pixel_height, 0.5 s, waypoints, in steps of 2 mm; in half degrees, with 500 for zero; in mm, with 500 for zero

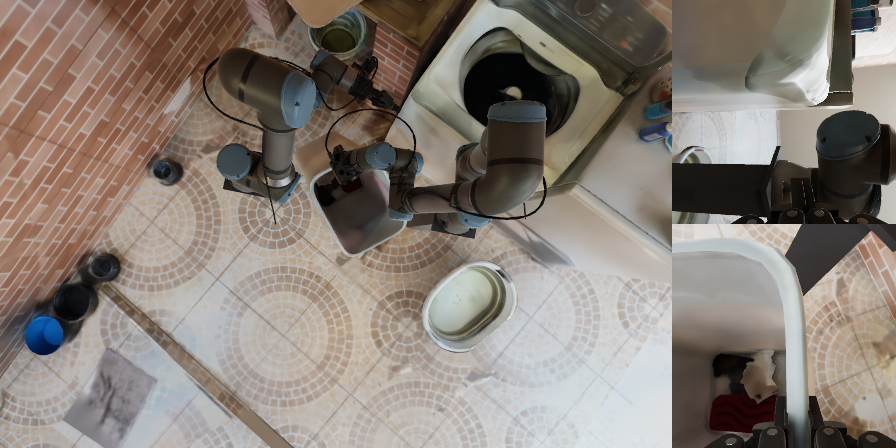R 1 1396 251, -46 89 6, -47 -30 83, 14. L 212 1325 430, 87 19 -45, 15 -98 -13, 0. Camera 2199, 0 100 3, 100 0 0

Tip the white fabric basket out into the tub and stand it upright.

R341207435501501501486 L400158379448514500501
